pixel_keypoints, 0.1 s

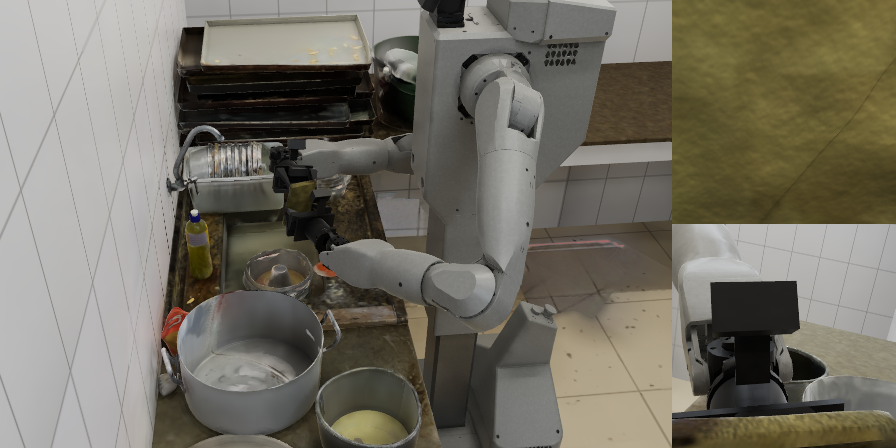R -84 -86 1913, 32 41 -85, -94 2 -35, 63. L -94 -36 1938, -47 -51 72, 87 -12 48, 68. Camera 1315, 0 -83 -56

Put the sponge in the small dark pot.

R455424499482449499454449500 L485515500478476499449481501
